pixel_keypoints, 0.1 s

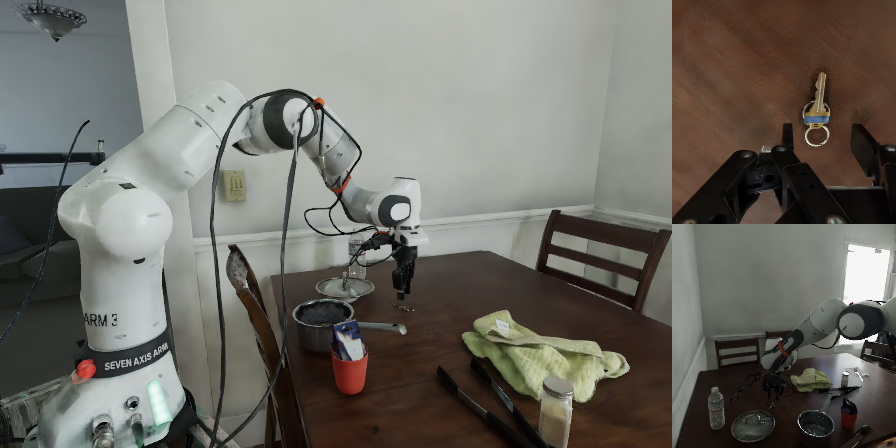R 203 209 1086, 2 98 22, 48 -20 85, 48. Camera 498, -3 -98 -22

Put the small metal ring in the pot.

R568551502563615498571601506
